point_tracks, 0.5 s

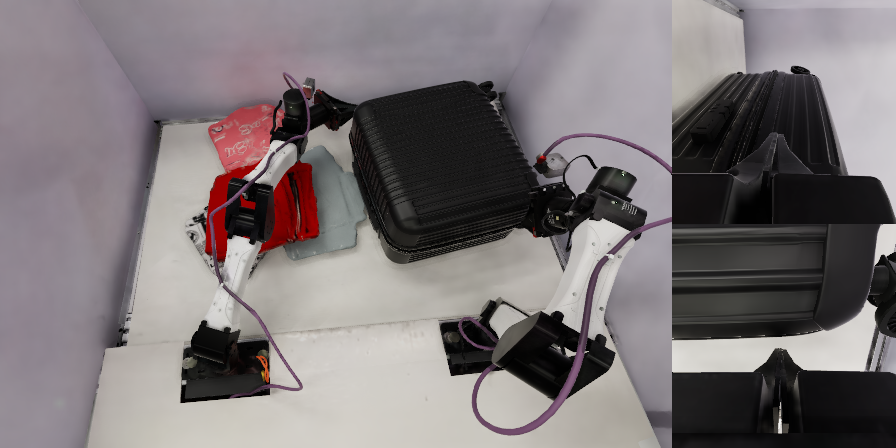R 421 -7 784, -13 -19 97, 97 -21 9, 0. L 56 -324 987, 81 -50 30, 4 -47 -88, 0. Camera 884, -2 -46 -89
0: (568.1, 232.1, 0.667)
1: (522.2, 221.7, 0.783)
2: (530.6, 219.9, 0.784)
10: (320.7, 125.6, 0.951)
11: (356.5, 105.0, 0.979)
12: (355.9, 110.4, 0.996)

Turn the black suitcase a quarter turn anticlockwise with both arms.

0: (567.7, 232.4, 0.667)
1: (521.9, 222.1, 0.783)
2: (530.3, 220.3, 0.785)
10: (321.0, 129.9, 0.969)
11: (356.3, 111.1, 1.001)
12: (355.7, 116.6, 1.018)
